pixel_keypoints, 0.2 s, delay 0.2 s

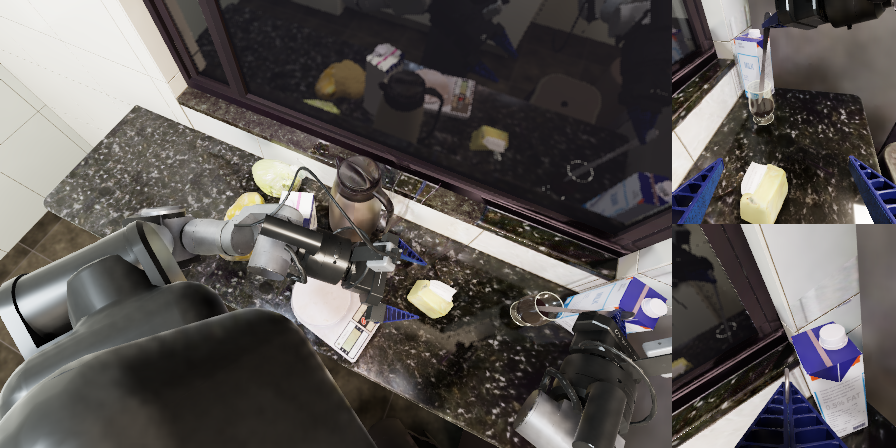R 506 160 571, 72 -48 50, 57 82 -4, 3. L 156 123 607, 93 33 16, -25 89 -39, 102. Camera 837, 0 -41 -91

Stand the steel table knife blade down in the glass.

R744703566763632560767644560 L524567500576646498586550502
